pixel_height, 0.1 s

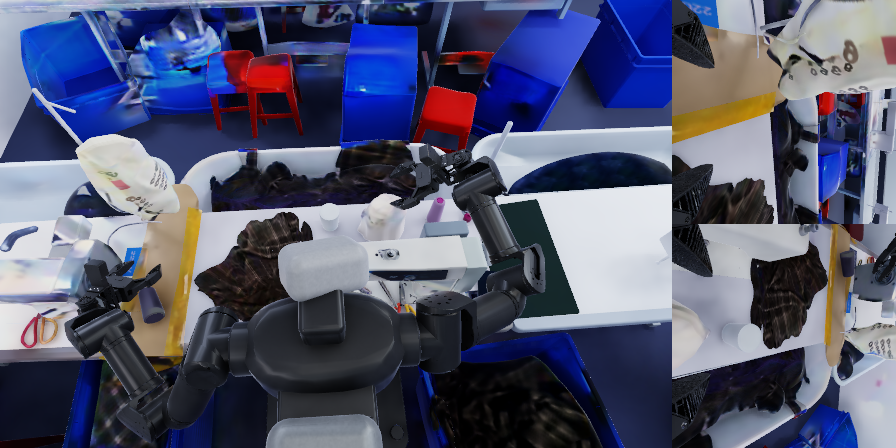R 146 1008 715, -78 62 11, 6 -10 99, 92. L -629 1125 530, 19 49 85, 98 -8 -17, 92. Camera 1308, -2 86 51, 100 2 0

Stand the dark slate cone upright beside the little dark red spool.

R388191300 L147269165497483494500
